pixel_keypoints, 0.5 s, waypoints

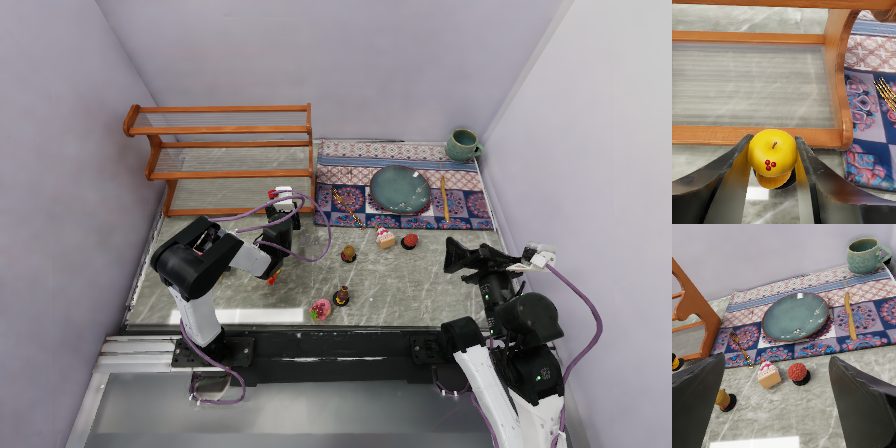R 287 45 641, -1 -88 48, 94 16 30, 88. L -152 -51 929, -4 -77 64, 100 -3 3, 36. Camera 859, 2 -52 -86

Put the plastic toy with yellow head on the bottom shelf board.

R648616500 L405501475416455475410455477
